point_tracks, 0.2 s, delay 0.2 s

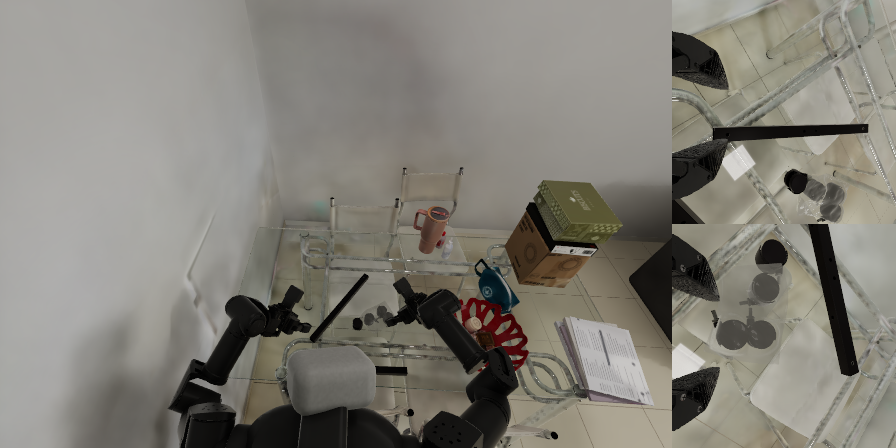R 239 380 1357, -30 35 89, 79 -43 44, 72. L -129 375 1270, 34 26 91, 80 43 -42, 55. Camera 1303, 1 -70 -71
0: (408.1, 312.7, 1.251)
1: (385.8, 322.3, 1.338)
2: (401.6, 310.0, 1.377)
10: (288.0, 321.4, 1.162)
11: (310.1, 326.5, 1.255)
12: (295.5, 315.7, 1.286)

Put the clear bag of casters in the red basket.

0: (405.2, 313.6, 1.271)
1: (383.4, 323.0, 1.357)
2: (399.2, 310.8, 1.397)
10: (288.0, 321.4, 1.162)
11: (310.1, 326.5, 1.254)
12: (295.4, 315.7, 1.286)
